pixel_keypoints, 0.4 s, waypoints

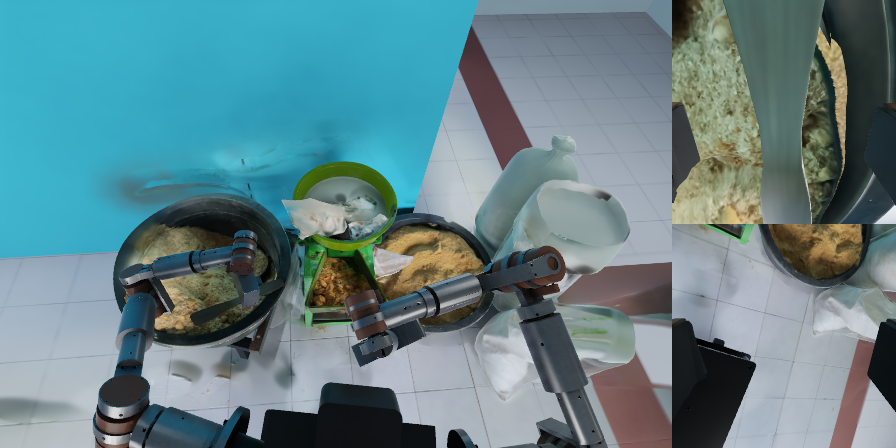R 138 270 956, 25 24 94, 88 -45 -12, 72. L -281 215 1231, -20 63 75, 42 75 -51, 72. Camera 1741, 3 -57 -82

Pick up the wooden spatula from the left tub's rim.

R552675500542684500576661500 L408575502411623504404590499
